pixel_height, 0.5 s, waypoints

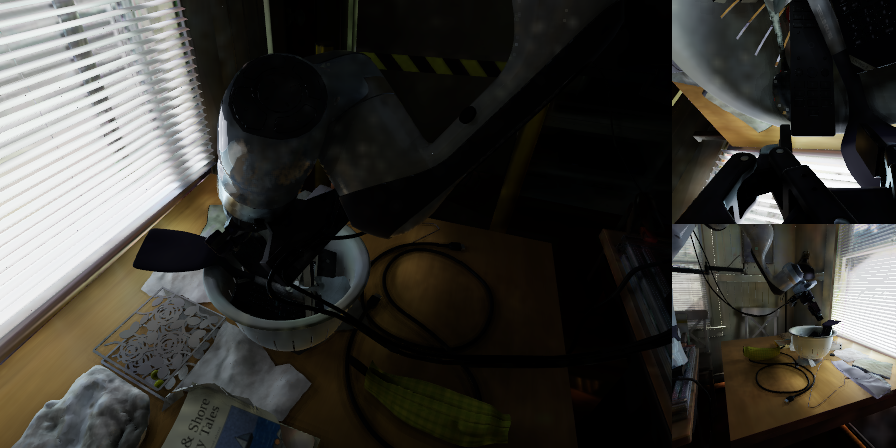R -132 390 456, -27 82 51, -61 26 -75, 52. Camera 608, 1 63 77, 100 -1 0

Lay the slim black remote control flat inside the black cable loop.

R245242175502500502499
